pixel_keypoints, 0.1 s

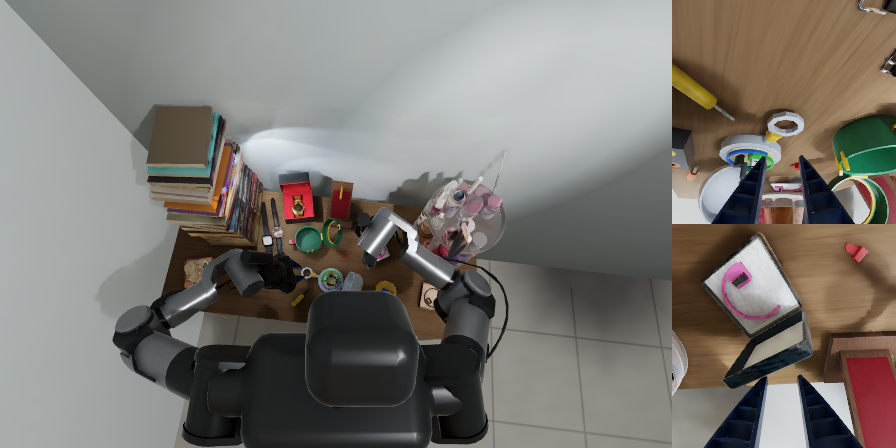R 120 15 1193, 4 1 100, -99 -14 4, 26. L -116 159 1183, 45 15 88, -31 -90 31, 27. Camera 1239, 1 -32 -95

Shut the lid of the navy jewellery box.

R542520493546519494535516494 L444570499464564498467579501
